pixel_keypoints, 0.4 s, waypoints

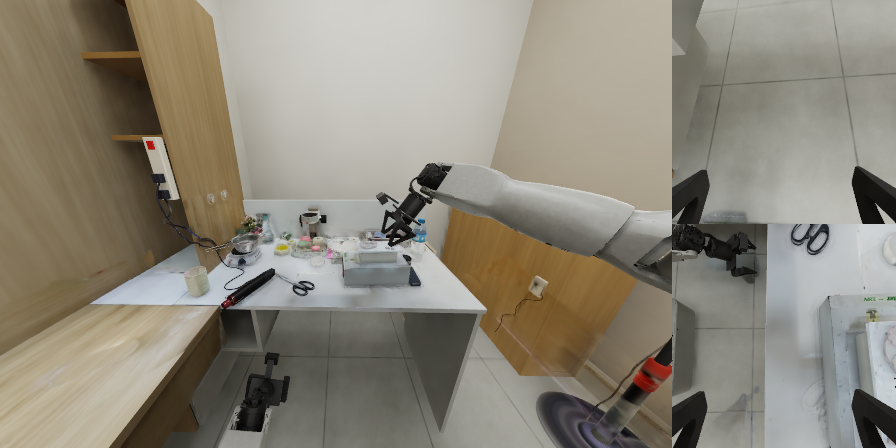R 164 39 593, -53 79 30, 3 -34 94, 89. L -232 564 683, -7 33 94, 99 13 3, 89. Base. Camera 494, -1 -94 -34

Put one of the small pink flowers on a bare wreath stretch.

R576472500556529500548509500 L427757500 B519492500
